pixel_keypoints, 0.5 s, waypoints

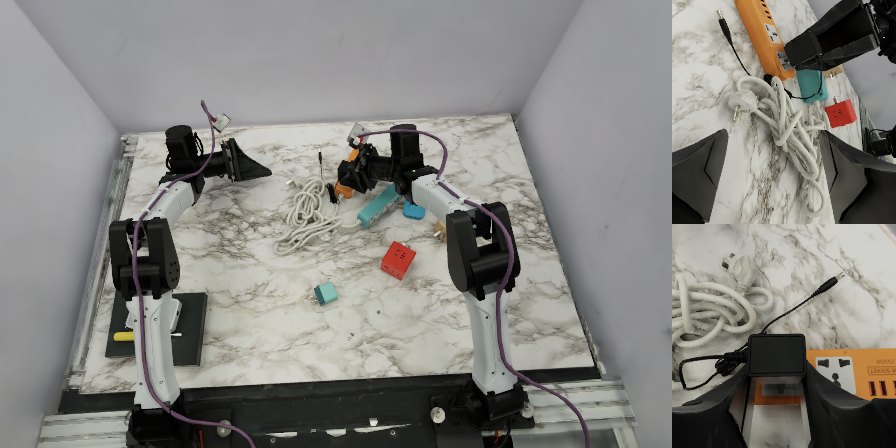R 27 -127 990, -84 -15 52, 40 -82 41, 35. L -179 -135 970, 95 -22 23, 26 11 -96, 75. Camera 889, -1 -45 -89

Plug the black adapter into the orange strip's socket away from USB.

R553422484508420491510411477 L380434499430419495428420503
